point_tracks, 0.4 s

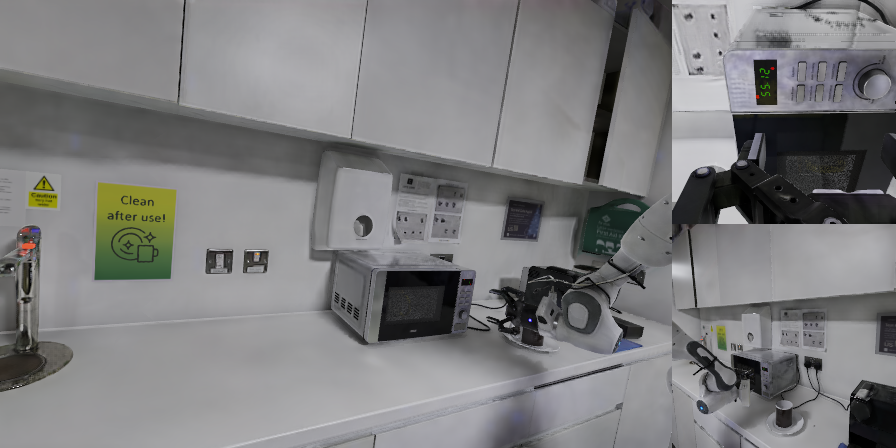R 516 271 1107, -62 -11 78, -8 99 7, 88. Camera 484, 12 -99 -10
0: (526.5, 315.7, 1.014)
1: (490.3, 288.6, 1.103)
2: (486.6, 319.7, 1.110)

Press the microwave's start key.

0: (532.6, 316.9, 0.999)
1: (495.8, 289.1, 1.089)
2: (491.7, 320.3, 1.097)
